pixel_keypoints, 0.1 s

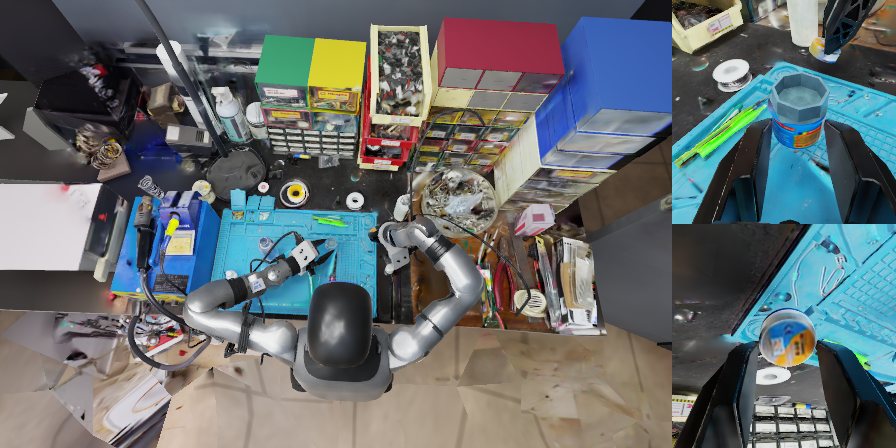R 112 26 1007, -26 0 96, -87 43 -24, 32. L -23 61 976, 78 -40 48, 54 82 -19, 30. Camera 1007, 0 -36 -93

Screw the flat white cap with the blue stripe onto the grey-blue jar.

R549520473531507469523523475 L448552487492546488489528485
